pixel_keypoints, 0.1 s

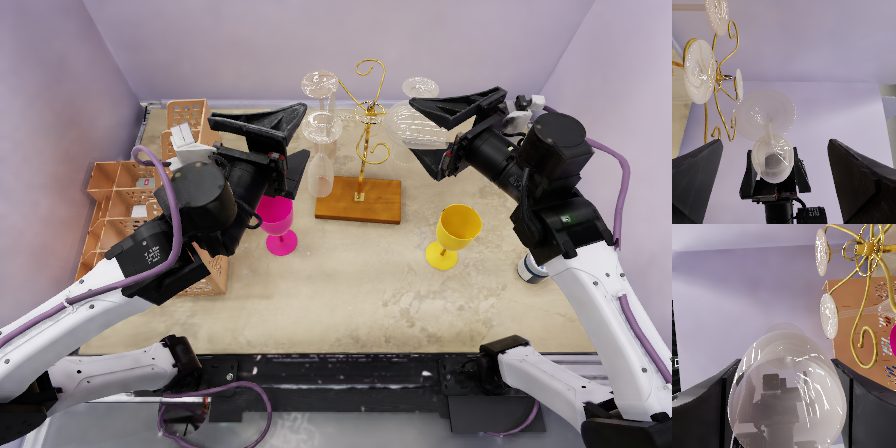R 122 -152 584, -60 -66 45, 2 54 84, 69. L -56 -127 554, 29 -82 49, 2 -50 -86, 86. Camera 859, 0 -48 -88

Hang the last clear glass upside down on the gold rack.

R646420480590314483581367463 L427466492457319487463402496
